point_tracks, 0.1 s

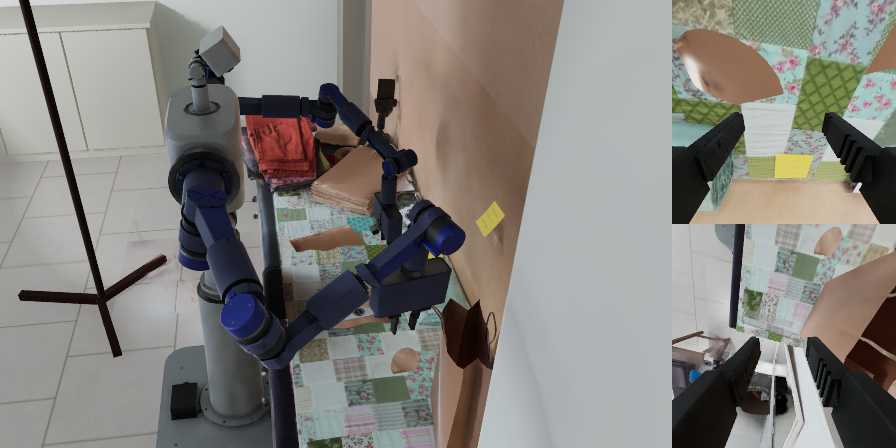R 136 206 1327, -6 79 61, 93 -18 32, 34. L 161 60 2083, 2 79 61, -25 -59 77, 58. Camera 1311, 0 -83 -56
0: (410.9, 282.0, 1.254)
1: (391.2, 328.7, 1.319)
2: (415.1, 322.7, 1.336)
10: (387.9, 212.5, 2.010)
11: (382.8, 235.4, 2.113)
12: (390.6, 250.4, 2.053)

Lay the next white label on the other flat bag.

0: (410.9, 282.0, 1.254)
1: (391.0, 328.7, 1.319)
2: (415.2, 322.6, 1.336)
10: (395.1, 199.4, 2.058)
11: (389.6, 222.0, 2.162)
12: (397.3, 236.6, 2.103)
